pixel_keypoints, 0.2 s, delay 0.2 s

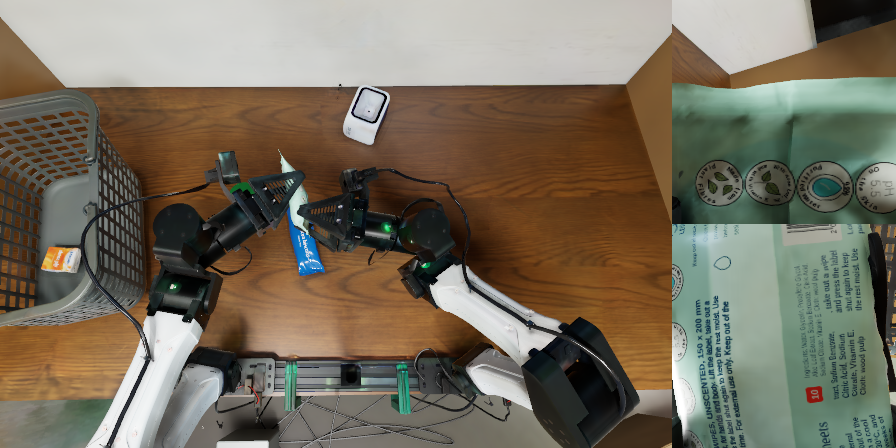R -50 -8 592, -98 -17 -11, -15 25 96, 71. L -67 -60 597, 78 -57 23, 18 -15 -97, 71. Camera 871, 0 -35 -94

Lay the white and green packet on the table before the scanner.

R541511500470481504466502496 L394509503460433509456453500
